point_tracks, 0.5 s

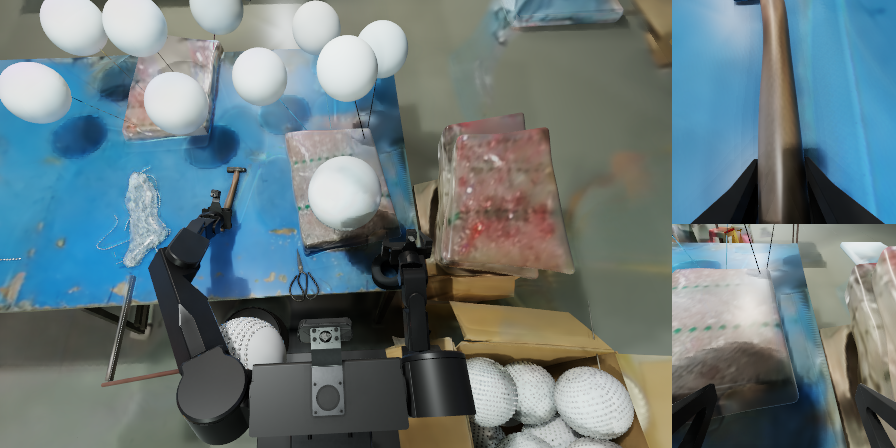R 208 33 1147, -2 -69 73, 100 -4 -1, 99. L -404 -46 1370, 10 -33 94, 99 12 -7, 30. Camera 1209, -1 -44 -90
0: (409.9, 264.7, 1.060)
1: (384.2, 235.6, 1.147)
2: (422.8, 234.1, 1.147)
10: (212.6, 222.0, 1.257)
11: (232.8, 212.3, 1.368)
12: (219.5, 210.7, 1.372)

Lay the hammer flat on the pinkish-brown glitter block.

10: (210.1, 218.5, 1.222)
11: (226.9, 208.1, 1.334)
12: (221.4, 207.4, 1.335)
